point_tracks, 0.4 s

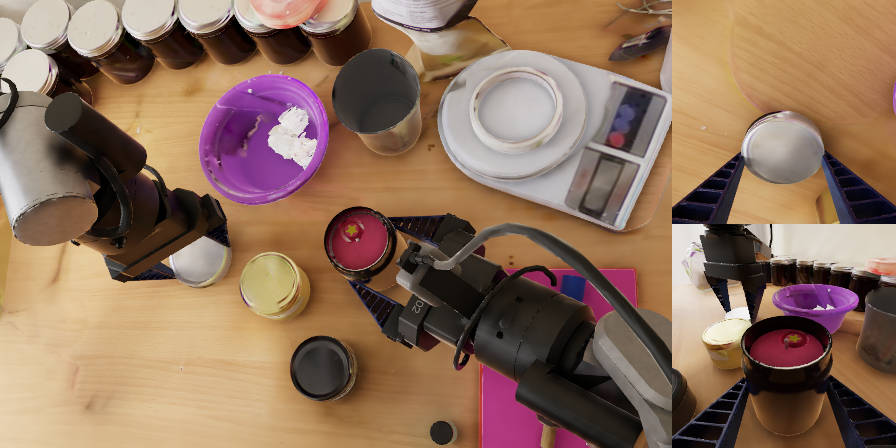R 38 30 739, -74 -36 56, 50 -86 10, 72. L -163 39 827, 28 28 92, 85 -51 -11, 73. Camera 740, -28 -27 -92
0: (468.6, 300.3, 0.671)
1: (350.8, 290.2, 0.734)
2: (393.5, 215.0, 0.743)
10: (143.8, 229.3, 0.717)
11: (230.9, 236.9, 0.822)
12: (165.9, 276.1, 0.832)

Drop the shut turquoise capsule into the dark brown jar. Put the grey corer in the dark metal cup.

0: (467.9, 301.8, 0.671)
1: (345.0, 299.6, 0.733)
2: (398.6, 207.0, 0.744)
10: (143.8, 228.2, 0.717)
11: (236.4, 232.6, 0.821)
12: (160.3, 278.1, 0.833)
